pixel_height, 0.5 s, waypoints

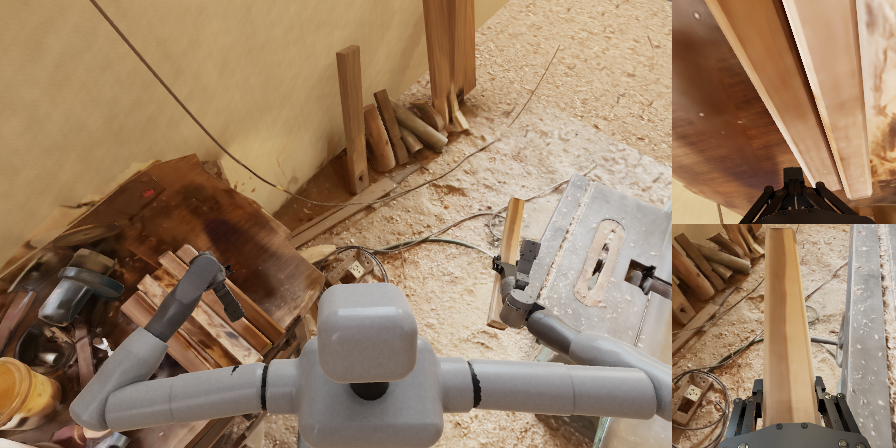R 497 1103 544, 28 55 79, 94 1 -34, 45. L -359 1070 481, -18 92 34, -84 4 -54, 0. Camera 1194, -2 85 53, 100 2 0

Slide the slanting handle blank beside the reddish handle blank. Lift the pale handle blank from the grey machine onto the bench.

R443245106501464501455 L221278125
